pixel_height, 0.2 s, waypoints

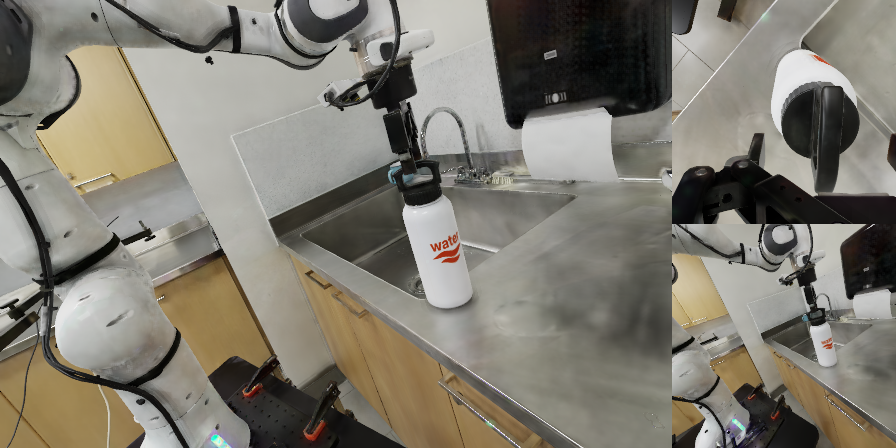R 99 135 581, 0 100 -1, 33 0 94, 88. Camera 659, -11 31 94, 94 33 0

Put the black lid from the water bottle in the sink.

R414168521500499500460
